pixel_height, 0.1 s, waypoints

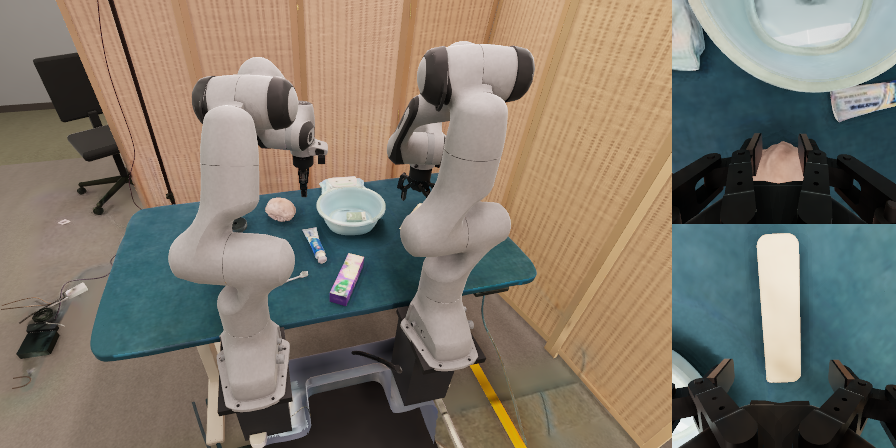R 292 749 1111, 0 100 0, 82 0 -57, 85. L -118 735 1173, -2 100 0, 5 0 -100, 34. Camera 864, 0 61 79, 100 0 0

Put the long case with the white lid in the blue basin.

R417206077500494499500 L292191130500501498501
